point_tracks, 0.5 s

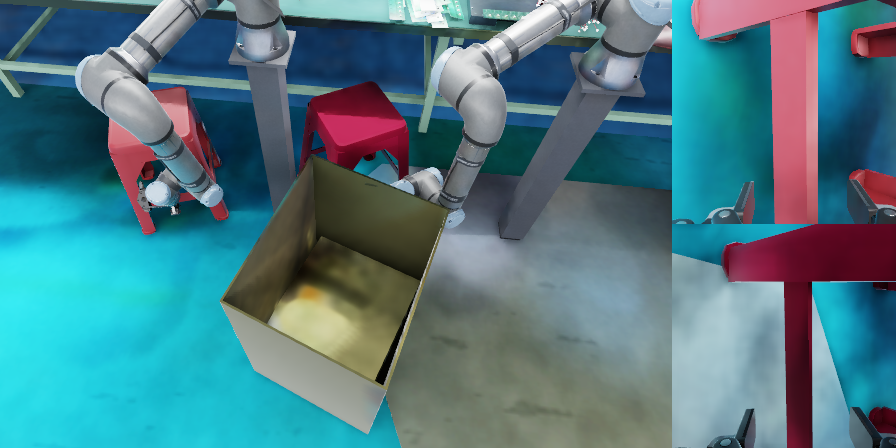R 135 -82 1692, -24 6 97, -33 -94 -3, 66. L -625 -104 1718, -17 -2 99, -19 -98 -5, 66. Camera 1555, 1 -56 -83
0: (381.8, 199.2, 1.576)
1: (374.8, 213.3, 1.693)
2: (367.5, 192.1, 1.691)
10: (169.5, 196.0, 1.599)
11: (173.5, 186.5, 1.715)
12: (178.0, 208.3, 1.720)

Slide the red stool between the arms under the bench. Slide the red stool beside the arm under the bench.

0: (375.1, 201.4, 1.609)
1: (368.4, 214.3, 1.728)
2: (361.6, 193.3, 1.723)
10: (169.2, 195.4, 1.613)
11: (173.4, 186.8, 1.730)
12: (177.8, 208.4, 1.732)
